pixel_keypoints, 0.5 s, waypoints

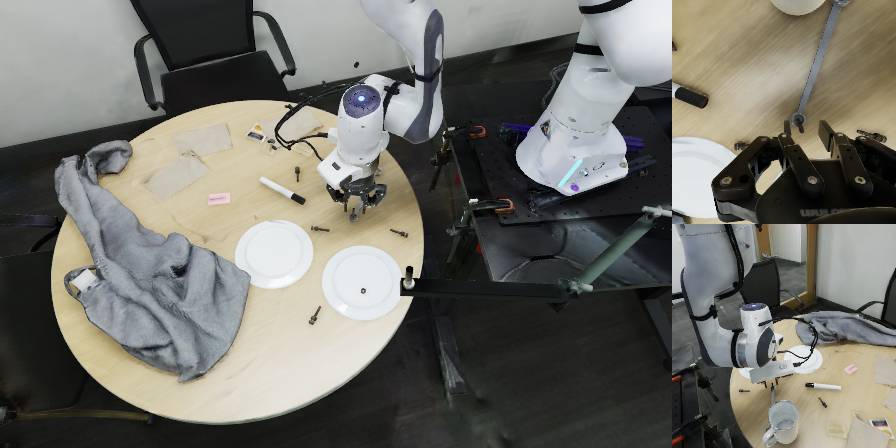R 47 -41 1060, 0 52 85, 99 12 -8, 41. Camera 925, 0 -53 -85

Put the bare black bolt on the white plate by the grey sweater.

R520434505508476504529480504
